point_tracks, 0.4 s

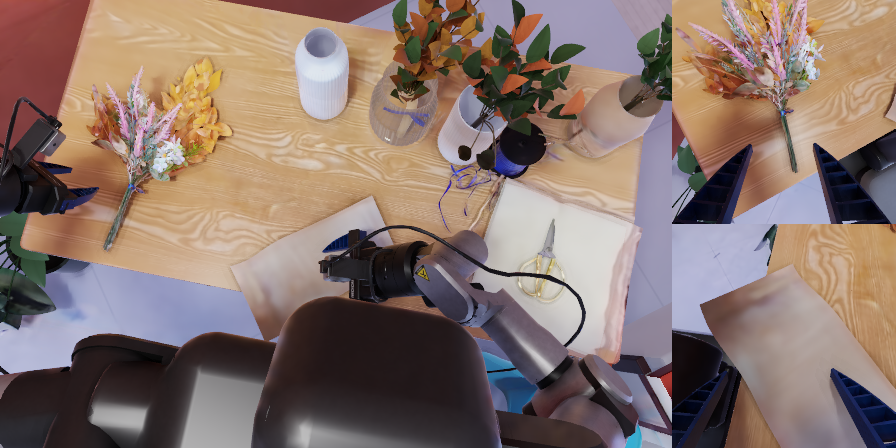R -12 104 1112, -68 14 72, 3 -98 22, 102. L -443 -72 1009, 35 -11 93, 81 54 -24, 61. Camera 1160, 0 -18 -98
0: (375.6, 274.0, 1.025)
1: (328.5, 311.7, 1.098)
2: (330.4, 247.3, 1.125)
10: (18.1, 185.7, 0.897)
11: (94.5, 194.6, 0.999)
12: (61.4, 170.0, 1.018)

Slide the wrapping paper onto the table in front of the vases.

0: (366.3, 273.6, 1.048)
1: (320.8, 310.7, 1.121)
2: (322.8, 247.6, 1.148)
10: (17.9, 185.8, 0.897)
11: (94.4, 194.8, 0.999)
12: (61.0, 170.0, 1.018)
